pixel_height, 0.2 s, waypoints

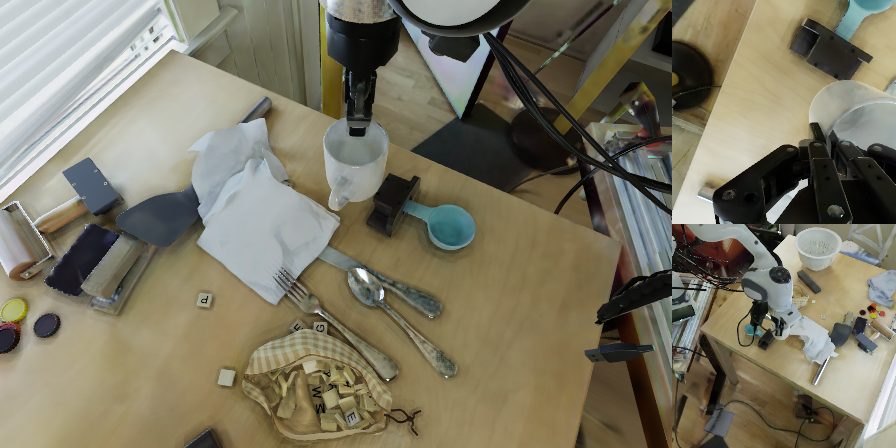R 30 387 344, 1 100 -3, -5 -3 -100, 7. Camera 535, 0 89 45, 100 0 0

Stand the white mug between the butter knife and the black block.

R356124156503502501493
